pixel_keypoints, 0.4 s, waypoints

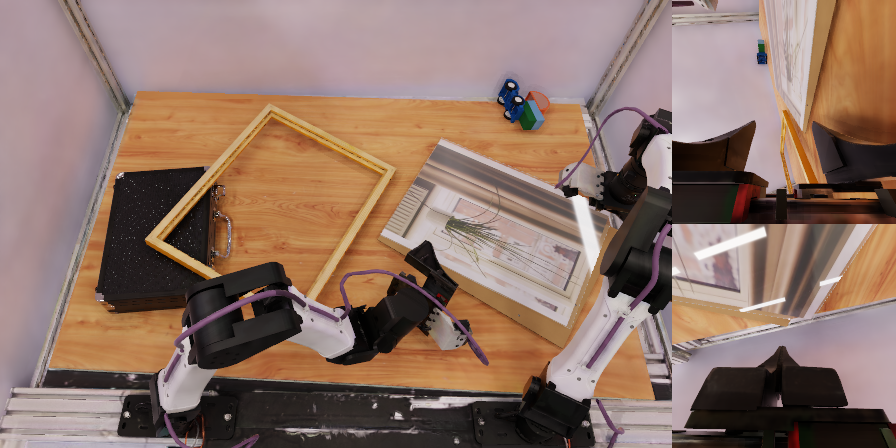R 563 -14 1011, 7 43 90, 26 -88 40, 0. L 159 77 969, 61 -46 64, -21 69 69, 92. Camera 950, -2 -52 -86

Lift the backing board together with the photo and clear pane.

R813455518784507514784494515 L558614502586587498604532495
